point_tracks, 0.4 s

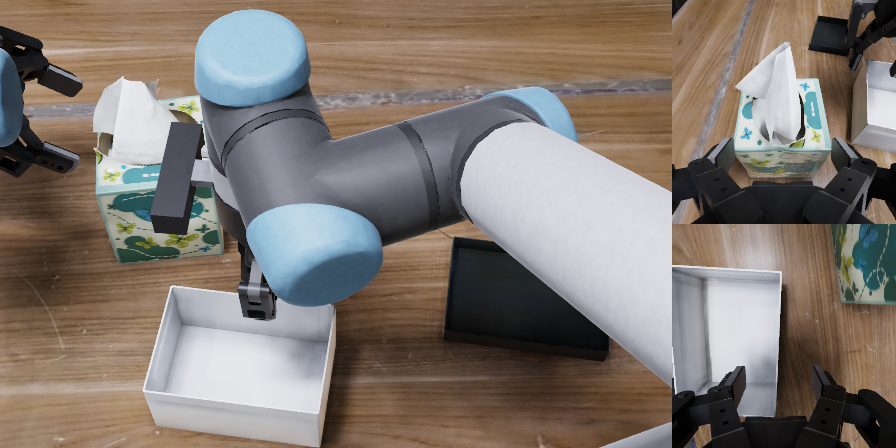R -61 47 890, -2 55 84, 9 -83 55, 58. L -248 -94 922, 73 31 61, 12 82 -56, 85. Camera 879, 0 -56 -83
0: (262.4, 200.8, 0.790)
1: (262.7, 314.1, 0.869)
2: (273.4, 239.5, 0.912)
10: (-53.0, 72.0, 0.848)
11: (69.6, 168.1, 0.892)
12: (73.0, 82.2, 0.951)

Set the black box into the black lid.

0: (241.0, 196.5, 0.789)
1: (243.3, 312.8, 0.866)
2: (259.5, 239.3, 0.910)
10: (-47.0, 70.6, 0.851)
11: (75.4, 165.8, 0.895)
12: (77.5, 80.4, 0.954)
